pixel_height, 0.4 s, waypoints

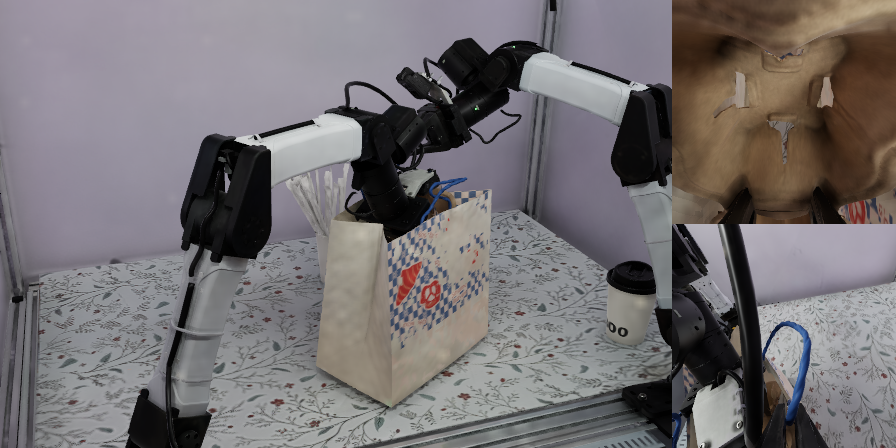R 113 385 1201, -81 40 -42, -35 22 91, 5. L 111 517 1113, 33 88 35, 76 -3 -65, 33. Camera 721, 0 40 92, 100 0 0

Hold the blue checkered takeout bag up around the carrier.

R406148335500500500495 L408262174494502505489
